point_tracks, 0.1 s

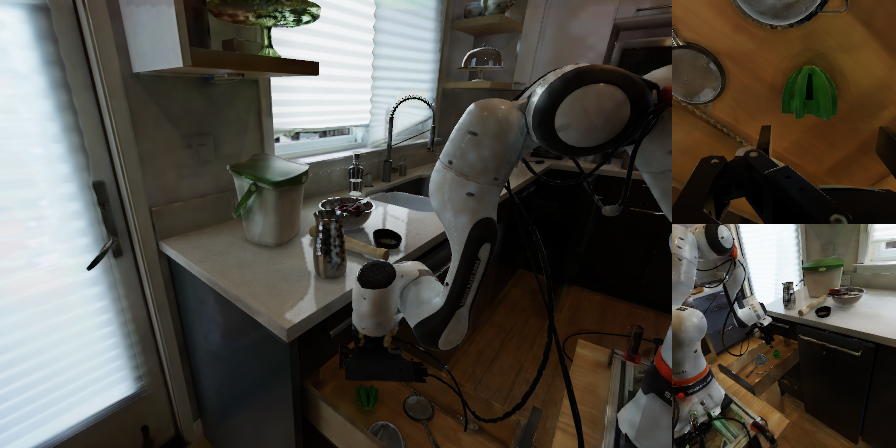R 78 367 795, 1 81 59, -100 -2 4, 78. Camera 428, 1 -93 -36
0: (370.8, 346.2, 0.724)
1: (388.4, 375.8, 0.793)
2: (347.9, 374.5, 0.797)

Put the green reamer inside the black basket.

0: (369.7, 356.3, 0.746)
1: (387.3, 384.8, 0.814)
2: (347.8, 382.6, 0.820)
